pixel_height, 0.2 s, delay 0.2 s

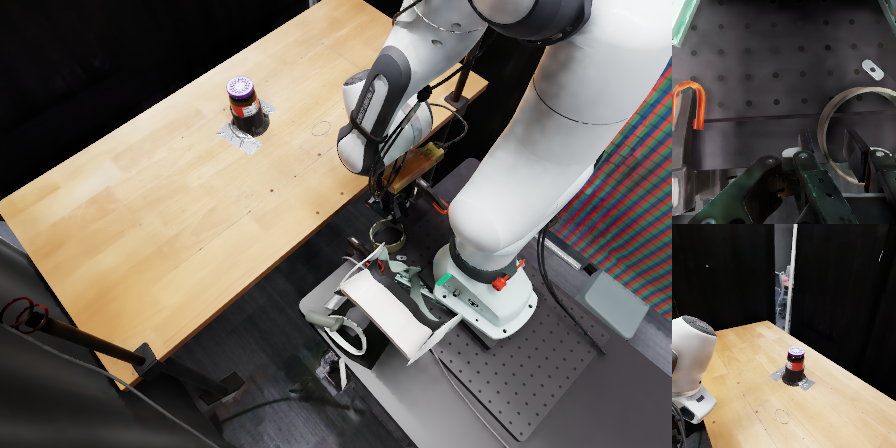R 138 875 471, 28 89 -35, -77 -1 -64, 30. Camera 913, -1 89 46, 100 1 0

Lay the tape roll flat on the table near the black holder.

R400222019499500499501
